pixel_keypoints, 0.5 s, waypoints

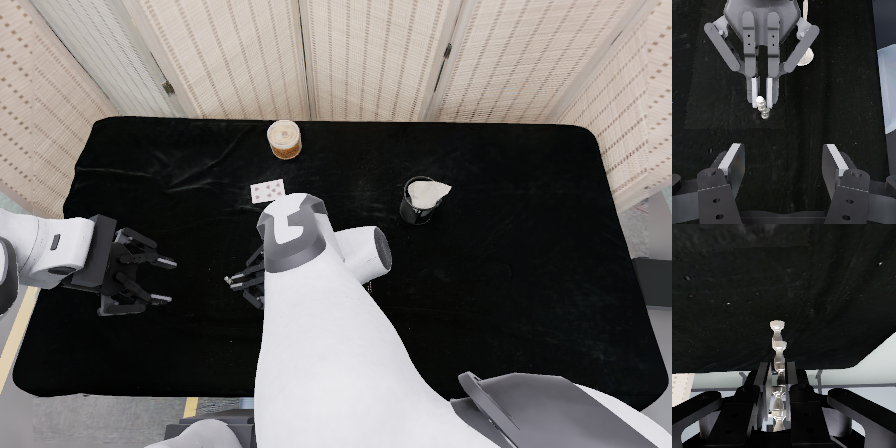R -192 117 745, -81 24 53, 0 91 -41, 10. L -294 97 629, 54 33 77, 3 91 -41, 51. Camera 849, -1 -41 -91

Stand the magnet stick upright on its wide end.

R440581575397588555397601561 L254560500325618498332553502
